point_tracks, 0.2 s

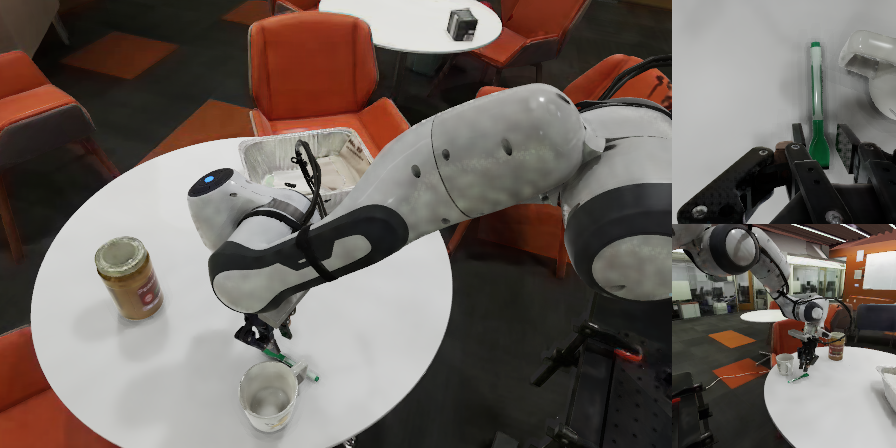R -101 211 784, 20 78 59, -54 59 -60, 31. Camera 769, 7 -70 -71
0: (259.8, 295.0, 0.712)
1: (288.6, 329.8, 0.799)
2: (271.2, 351.1, 0.768)

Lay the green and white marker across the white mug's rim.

0: (260.4, 307.2, 0.733)
1: (287.8, 341.3, 0.818)
2: (270.5, 362.5, 0.786)
